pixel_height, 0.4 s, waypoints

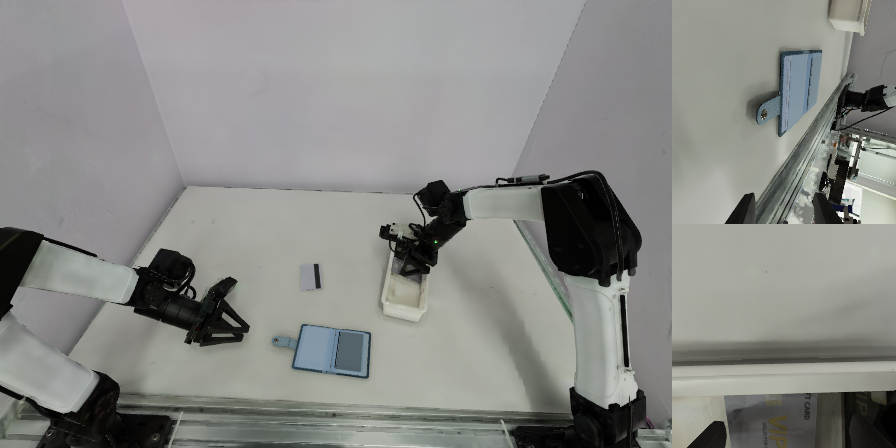R 193 624 588, -41 90 13, 28 -2 96, 70. L -185 599 366, 88 47 -7, 47 -88 -3, 34. Camera 664, 1 65 76, 100 -2 0

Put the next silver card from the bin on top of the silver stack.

R404267027497499499501 L239332065500500500501
